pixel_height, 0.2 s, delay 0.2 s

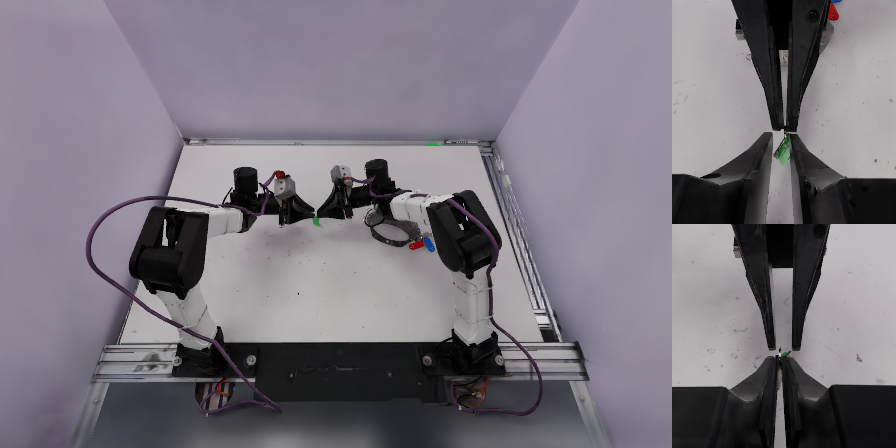R -41 740 487, -98 15 -13, -12 2 99, 2. L -70 735 486, 98 17 12, 12 1 -99, 15. Camera 854, 0 86 52, 100 0 0

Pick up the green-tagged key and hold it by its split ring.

R321212114500500500498 L310214111497499501501
